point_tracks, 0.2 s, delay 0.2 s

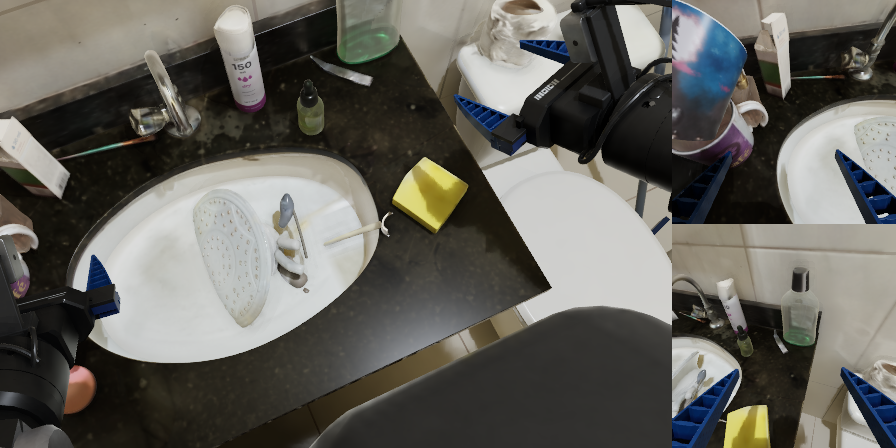R 174 -160 653, -61 -45 66, 74 -63 25, 101. L -320 60 669, -26 -50 82, 95 -27 14, 101. Camera 739, 0 -37 -93
0: (596.8, 111.4, 0.574)
1: (459.2, 107.5, 0.637)
2: (534.5, 44.1, 0.668)
10: (28.7, 352.2, 0.570)
11: (101.4, 263.3, 0.677)
12: (-10.4, 293.8, 0.661)

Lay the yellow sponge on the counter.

0: (545.2, 153.9, 0.597)
1: (438.3, 198.3, 0.689)
2: (497.6, 125.6, 0.722)
